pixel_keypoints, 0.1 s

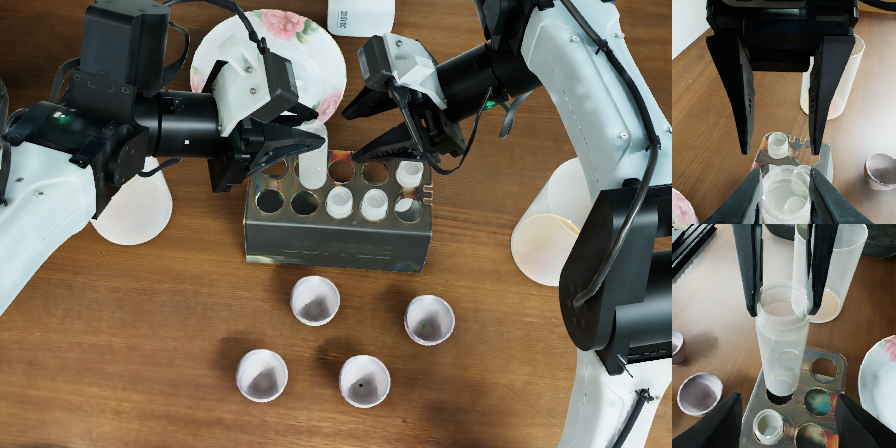R 24 -89 736, -86 35 38, -21 -91 37, 45. L -27 -88 701, 89 -1 46, 21 90 -37, 22. Camera 856, 4 -38 -92

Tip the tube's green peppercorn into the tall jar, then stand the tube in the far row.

R624298500521421497506331502 L346351500476386501467335499
